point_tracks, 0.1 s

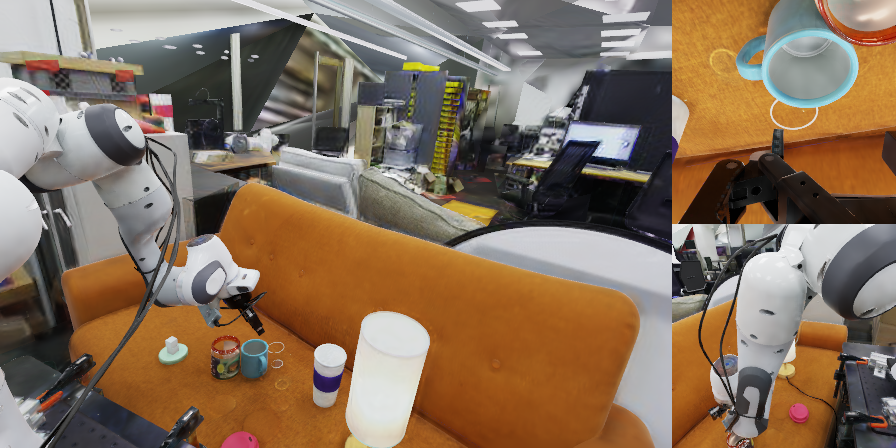R -248 316 1026, 28 81 51, -58 -28 76, 72. Camera 820, 7 -94 -34
0: (239.4, 299.1, 0.964)
1: (262.0, 334.0, 0.990)
2: (250.3, 318.6, 1.061)

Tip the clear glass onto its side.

0: (247.6, 301.9, 0.975)
1: (268.0, 338.3, 0.994)
2: (258.5, 321.8, 1.069)
